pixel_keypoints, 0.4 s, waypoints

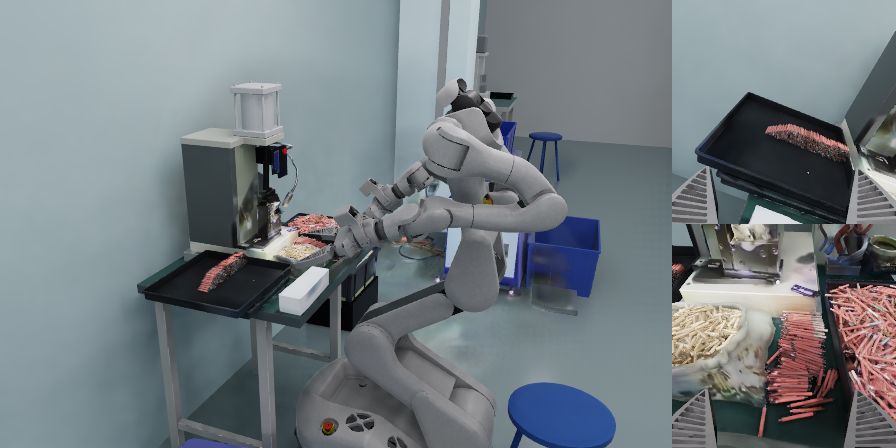R 37 25 2111, -70 55 45, 31 -33 89, 119. L -90 73 1681, -86 23 46, 23 -62 75, 119. Camera 825, 0 -94 -34

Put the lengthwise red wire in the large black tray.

R531488492501528497514510492
